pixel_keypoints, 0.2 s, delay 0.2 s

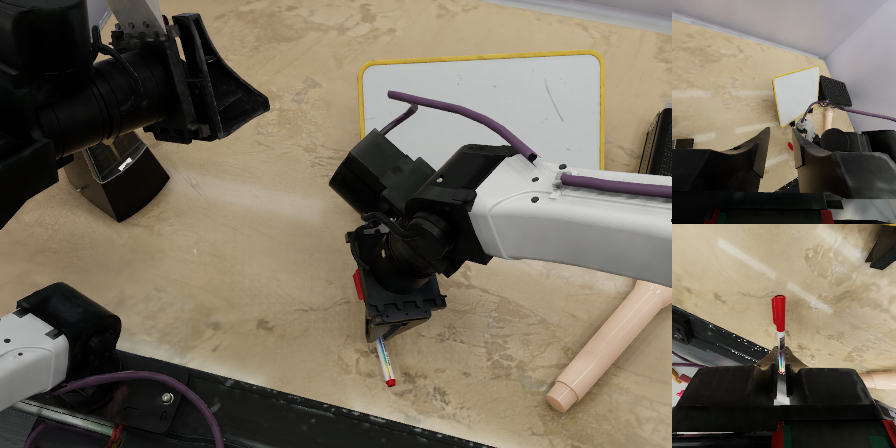R 46 111 679, -23 41 88, 96 -7 29, 9. L -89 -117 583, 64 -42 65, 75 16 -64, 36. Camera 696, 1 -52 -86

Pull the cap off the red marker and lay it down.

R652599457570653449586652451 L355437490471374513431387508
